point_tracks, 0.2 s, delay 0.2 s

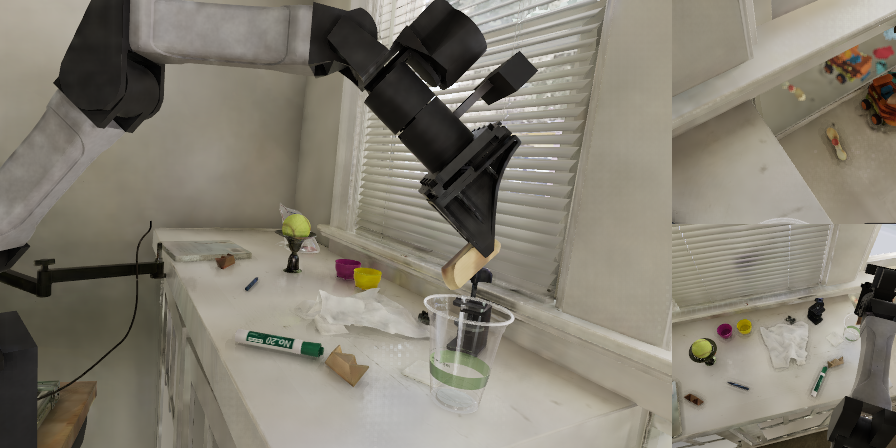R 153 22 453, 70 71 5, -6 13 -99, 15. Camera 248, 10 -99 -14
0: (401.3, 163.5, 0.447)
1: (475.2, 241.6, 0.470)
2: (484.0, 247.4, 0.435)

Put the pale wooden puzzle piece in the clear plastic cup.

0: (402.5, 193.6, 0.452)
1: (473.3, 272.9, 0.472)
2: (480.6, 279.7, 0.443)
